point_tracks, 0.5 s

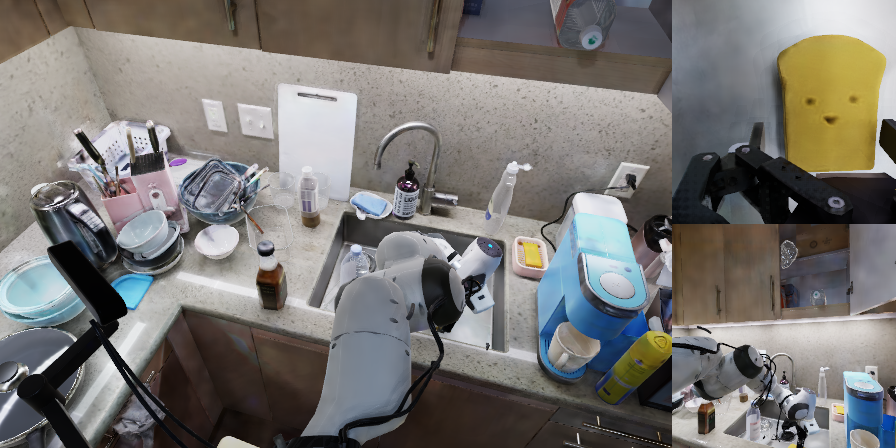R 320 285 1294, -15 68 72, 28 -67 69, 87. Camera 977, 0 -71 -70
0: (456.4, 296.6, 1.207)
1: (440.3, 333.7, 1.257)
2: (444.3, 304.5, 1.331)

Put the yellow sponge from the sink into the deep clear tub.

0: (456.5, 297.5, 1.217)
1: (441.3, 334.6, 1.267)
2: (445.1, 305.3, 1.340)
